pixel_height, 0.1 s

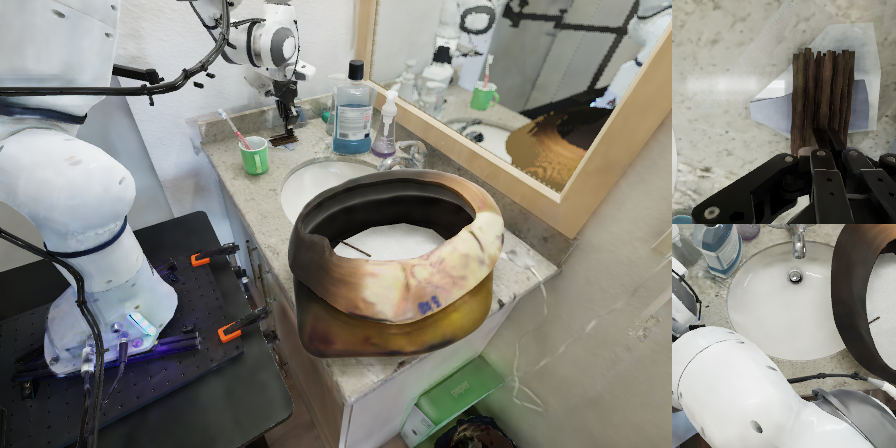R -135 526 981, 1 100 -1, -50 1 87, 5. Camera 565, 2 69 72, 100 -3 0

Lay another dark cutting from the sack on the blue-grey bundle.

R288131035501501501495
